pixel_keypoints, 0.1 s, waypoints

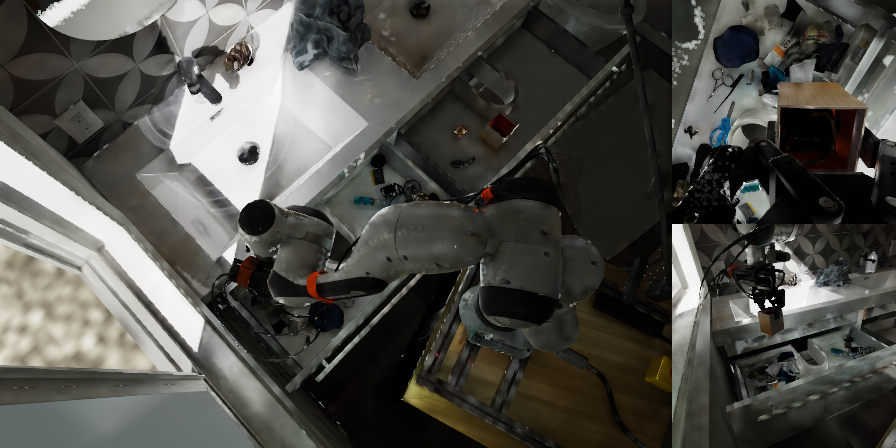R -132 91 1221, 2 30 95, -94 -32 13, 64. Camera 1240, 0 -30 -95

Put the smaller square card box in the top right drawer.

R469516543480538543463533536
